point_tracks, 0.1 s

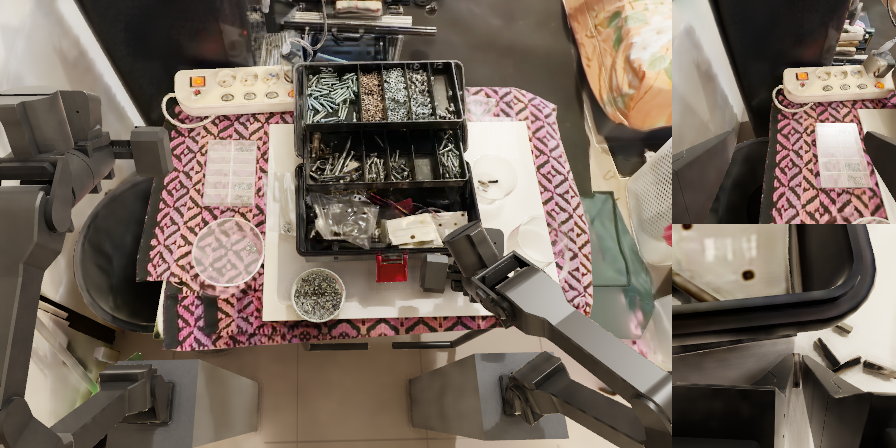R 235 83 864, 4 -9 100, 100 10 -3, 4. L -308 -126 679, -1 -49 87, 100 0 1, 86. Camera 848, 1 -36 -93
0: (485.7, 284.5, 0.745)
1: (460.7, 269.5, 0.864)
2: (474.2, 270.8, 0.864)
10: (78.1, 167.8, 0.574)
11: (154.9, 134.8, 0.679)
12: (78.9, 134.4, 0.678)

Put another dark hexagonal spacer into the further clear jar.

0: (488.0, 284.5, 0.735)
1: (463.3, 269.4, 0.854)
2: (474.6, 270.5, 0.854)
10: (78.3, 167.8, 0.574)
11: (155.0, 134.8, 0.680)
12: (79.0, 134.4, 0.678)
